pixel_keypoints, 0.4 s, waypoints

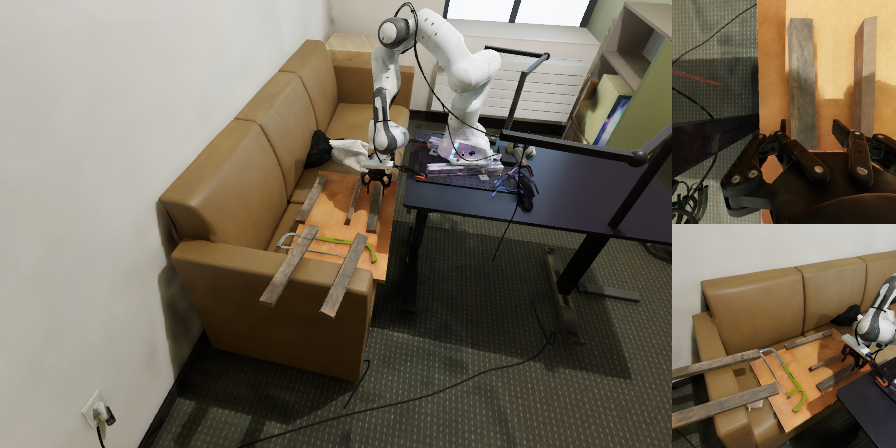R 186 -144 1736, 0 91 42, -97 -10 20, 68. Camera 1197, 0 -73 -68

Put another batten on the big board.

R540434521548471519530470518
